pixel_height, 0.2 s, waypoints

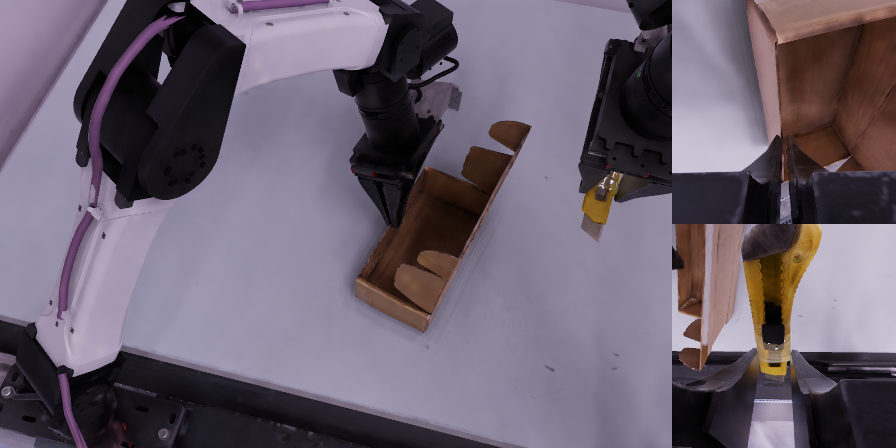R 228 463 320, 7 93 36, 96 4 -28, 25. L 69 667 414, 27 94 -22, 82 -34 -46, 3. Camera 723, 0 86 51, 100 0 0

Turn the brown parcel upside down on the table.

R505152263512515499475 L405204069480499459497
